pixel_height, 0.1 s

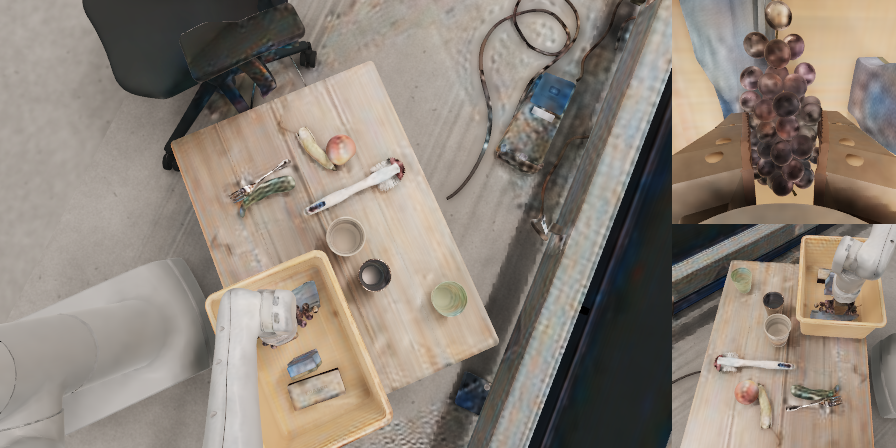R -110 1021 -113, 2 98 -18, 40 -17 -90, 51. Camera 1085, 1 99 12, 100 -1 0

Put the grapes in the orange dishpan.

R284324050500500501466
